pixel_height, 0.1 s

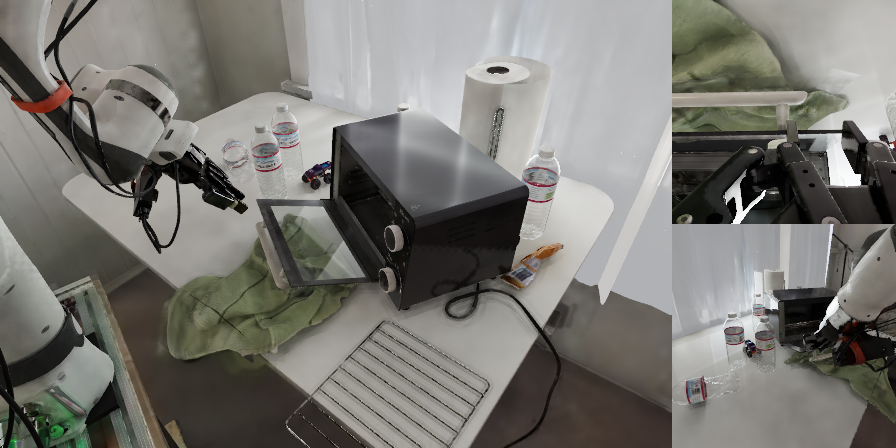R -233 502 719, 54 83 17, -31 0 95, 37. Camera 608, -5 62 78, 100 7 0

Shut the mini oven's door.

R238203094500496499499
